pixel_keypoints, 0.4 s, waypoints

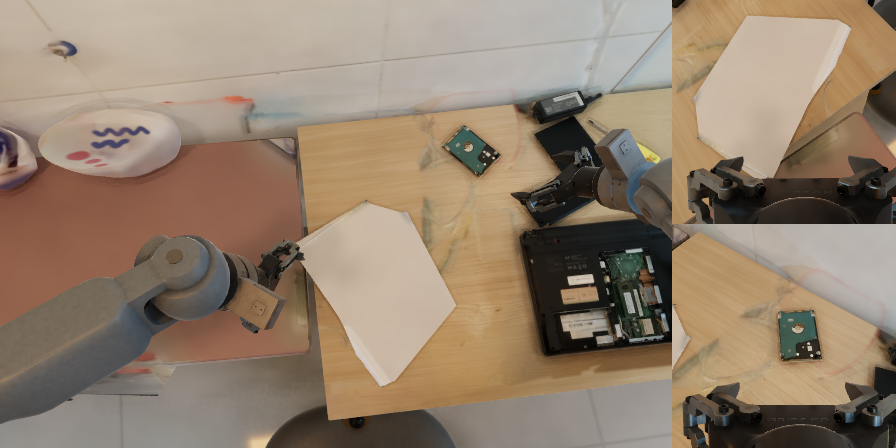R 352 -86 1026, -36 -15 92, 74 -64 19, 103. L -76 105 931, 32 14 94, -45 89 2, 103. Camera 1085, 0 -30 -96

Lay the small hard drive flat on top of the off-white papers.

R709387556646426552687364553 L504546538483601531541537541
